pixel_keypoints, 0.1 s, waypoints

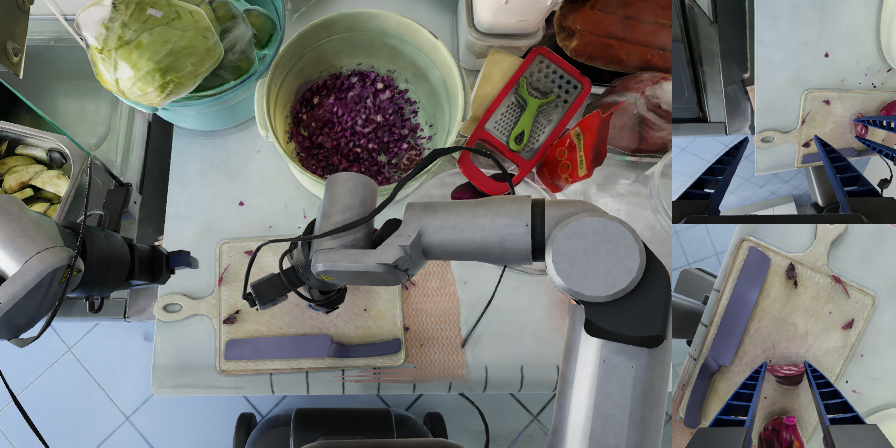R -50 105 860, -24 35 90, -45 -87 21, 53. L -271 77 812, 23 17 96, 97 -17 -20, 97. Camera 895, 0 -24 -97

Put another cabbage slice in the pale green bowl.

R484563482477616486461569483 L283563500365563500297581501
